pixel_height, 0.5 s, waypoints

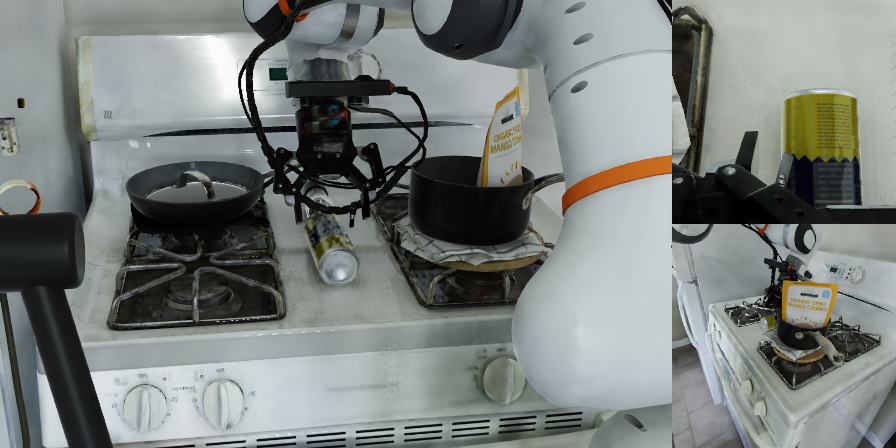R -4 417 1093, 10 84 -54, -98 0 -18, 84. Camera 494, 0 36 93, 100 0 0

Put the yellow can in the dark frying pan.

R327224051512501502500
